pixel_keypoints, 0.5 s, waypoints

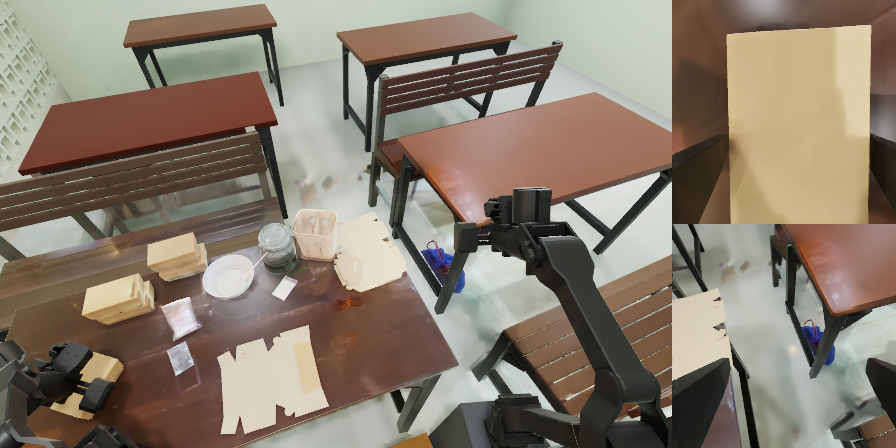R 339 16 748, -2 -14 99, 100 -4 1, 86. L -588 375 768, -11 39 92, 96 29 -1, 82. Camera 854, -3 -67 -75

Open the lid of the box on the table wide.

R676525500 L207738494267745487231729500
